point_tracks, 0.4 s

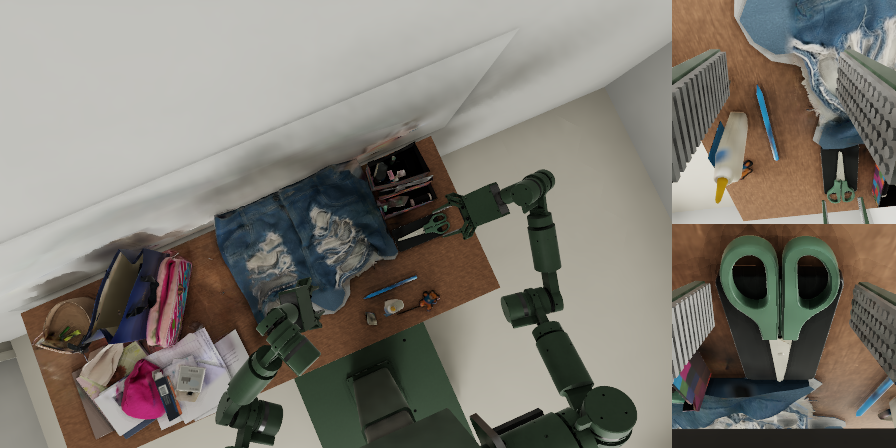R 313 -3 1435, -54 29 79, 37 92 -9, 69. L -49 193 1220, 21 4 98, -23 -97 9, 53. Camera 1458, 0 -10 -100
0: (472.1, 210.4, 1.341)
1: (435.6, 209.4, 1.439)
2: (447.3, 236.9, 1.431)
10: (303.7, 306.4, 1.103)
11: (313.4, 286.2, 1.223)
12: (319.9, 314.6, 1.217)

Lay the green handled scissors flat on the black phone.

0: (476.1, 208.6, 1.319)
1: (438.5, 207.2, 1.418)
2: (450.8, 236.0, 1.410)
10: (303.8, 306.4, 1.102)
11: (313.3, 285.5, 1.223)
12: (320.1, 315.2, 1.216)
